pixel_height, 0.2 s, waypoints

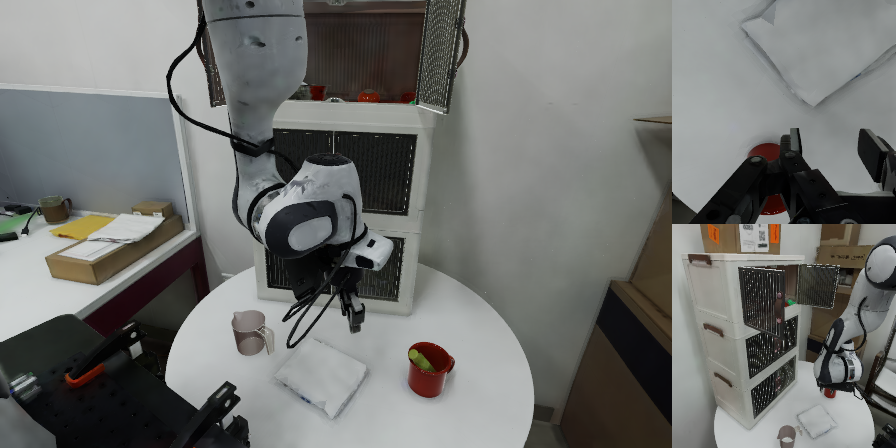R 40 442 539, 15 98 10, -29 -5 95, 47. Camera 624, 1 40 92, 100 -2 0

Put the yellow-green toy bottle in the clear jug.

R389331163502495481499
